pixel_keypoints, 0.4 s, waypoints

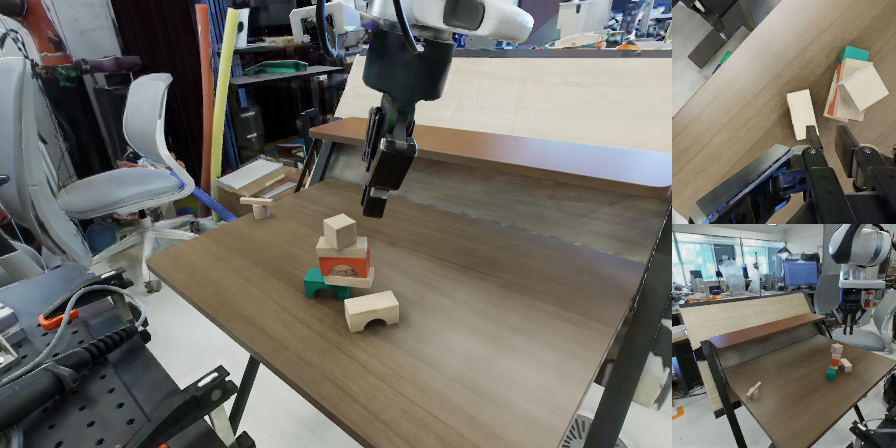R 40 -24 424, -18 86 48, 0 -48 88, 19. Camera 334, -9 -89 -45

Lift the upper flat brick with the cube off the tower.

R594373588562527601563512566
